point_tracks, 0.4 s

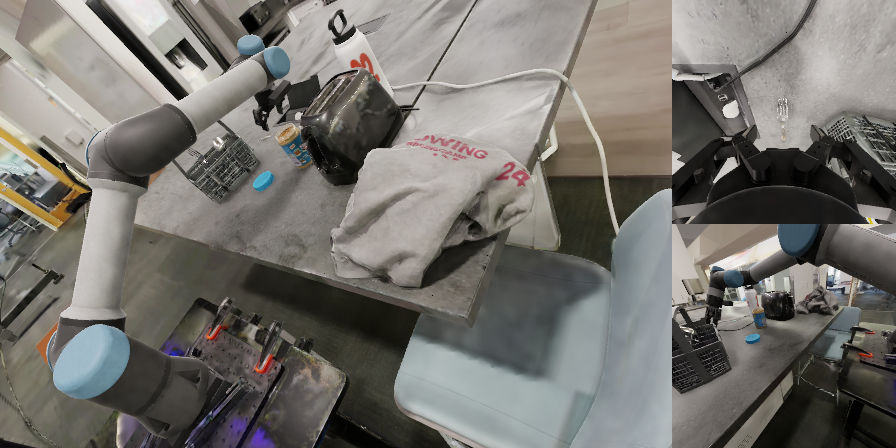R -222 -368 1284, 8 50 86, -48 78 -41, 85. Camera 504, -52 -61 -60
0: (265.1, 93.0, 1.180)
1: (281.4, 110.8, 1.305)
2: (265.2, 130.3, 1.262)

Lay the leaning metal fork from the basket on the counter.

0: (264.1, 90.4, 1.173)
1: (280.6, 108.3, 1.298)
2: (264.5, 128.0, 1.256)
